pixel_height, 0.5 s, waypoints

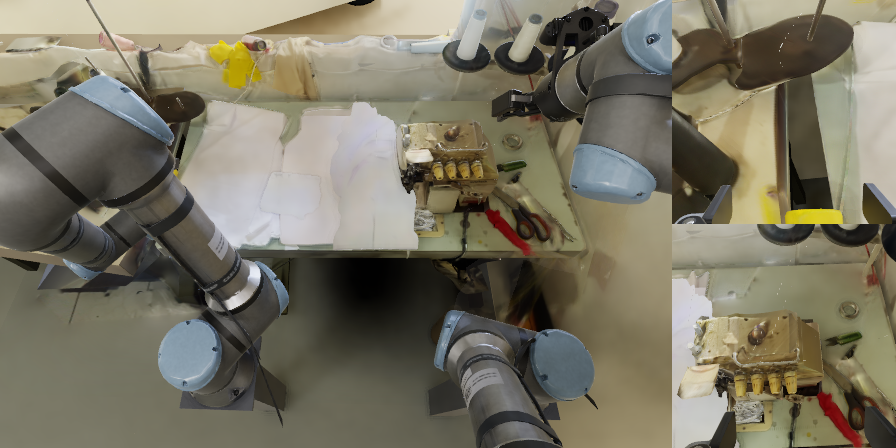R 320 506 489, 1 86 51, 100 0 -3, 88. L -518 848 686, -10 67 74, 98 20 -4, 88. Camera 939, -2 88 48, 100 2 0

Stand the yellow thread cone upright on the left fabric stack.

L164169049505500504500
